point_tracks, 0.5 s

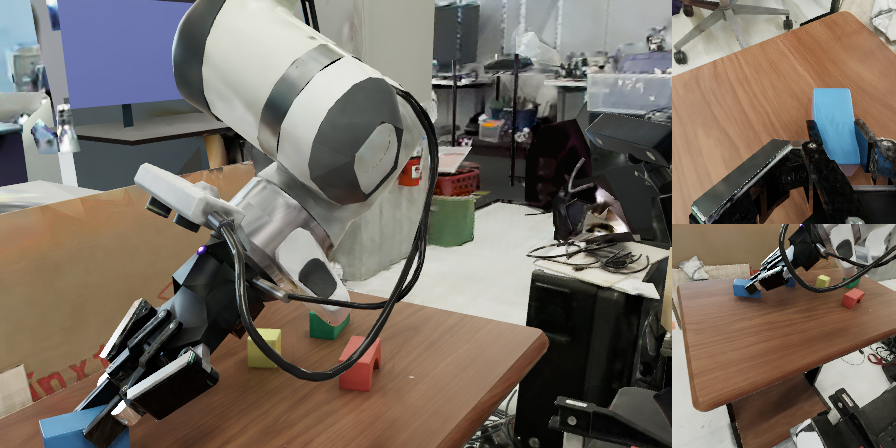R -179 148 562, -67 71 -22, -51 -22 83, 29. Camera 315, 0 -97 -24
0: (210.2, 303.1, 0.588)
1: (106.6, 434.7, 0.542)
2: (91.1, 406.5, 0.582)

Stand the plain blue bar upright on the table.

0: (195.0, 212.4, 0.574)
1: (139.8, 363.7, 0.552)
2: (126.7, 355.6, 0.566)
